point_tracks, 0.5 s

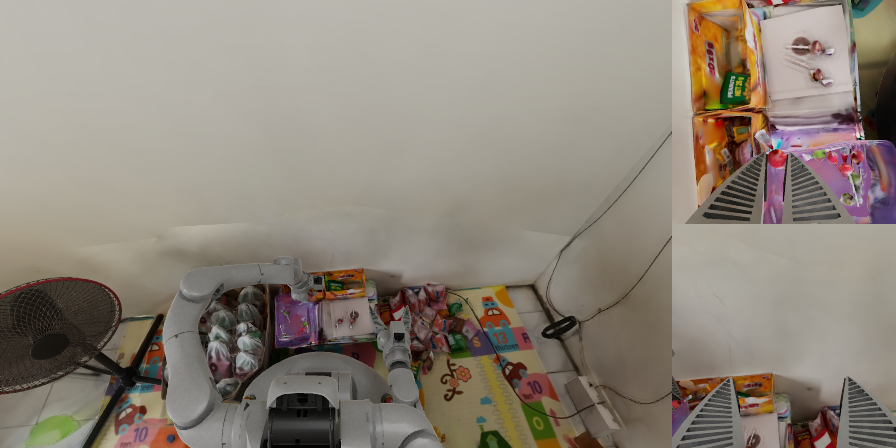R 184 298 1187, 1 -49 87, 100 0 -1, 119. L -118 309 1433, 12 48 87, 0 88 -48, 21. Camera 1653, 0 -64 -77
0: (393.2, 335.3, 1.082)
1: (368.6, 308.8, 1.188)
2: (408.2, 308.9, 1.187)
10: (302.3, 288.0, 1.328)
11: (307.9, 301.7, 1.423)
12: (308.3, 292.3, 1.443)

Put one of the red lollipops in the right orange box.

10: (316.8, 280.4, 1.358)
11: (322.7, 289.3, 1.464)
12: (323.2, 282.7, 1.474)
